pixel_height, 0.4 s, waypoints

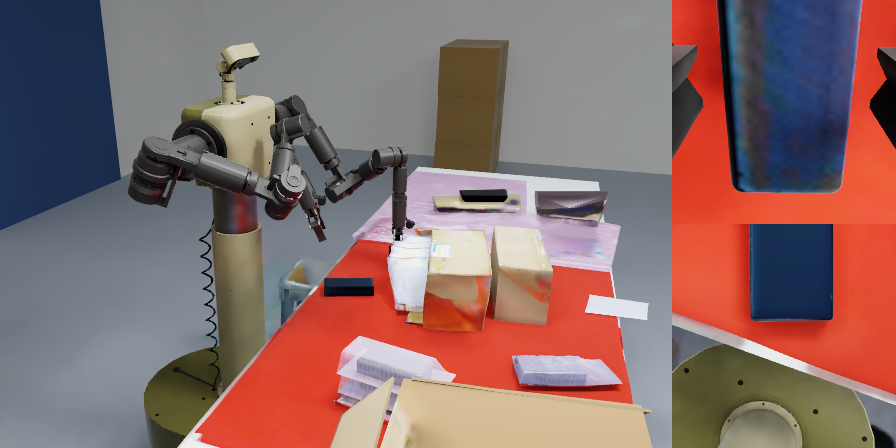R -40 702 1830, 38 93 3, 3 2 -100, 75. L 209 845 2032, 0 100 0, -3 0 -100, 58. Camera 896, 0 34 94, 100 0 0

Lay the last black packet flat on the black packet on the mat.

R323234195500500500503 L407253049500500511502
